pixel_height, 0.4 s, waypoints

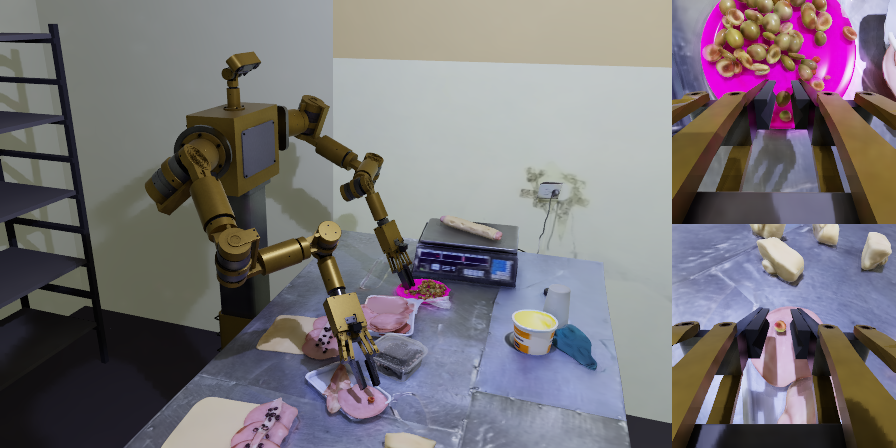R 79 845 1208, 31 64 -70, -91 -1 -42, 23. L 251 893 1844, 39 88 -28, -58 -1 -82, 16. Camera 914, 0 34 94, 100 0 0

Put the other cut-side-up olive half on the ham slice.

R369382069500500500501 L411284022500501500497
